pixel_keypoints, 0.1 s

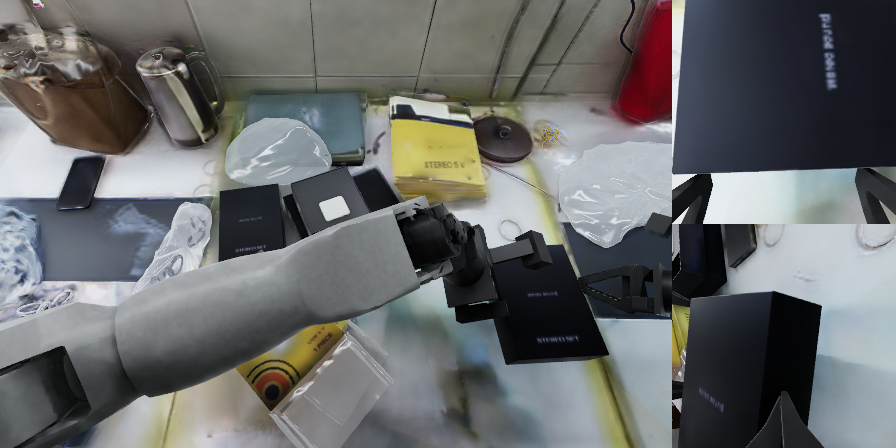R 381 93 526, -67 4 74, 73 20 65, 0. L 234 95 542, 62 39 69, 2 86 -50, 89. Camera 639, -1 -49 -87

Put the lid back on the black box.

R848567442730562443733563446 L604530439653625431634518443
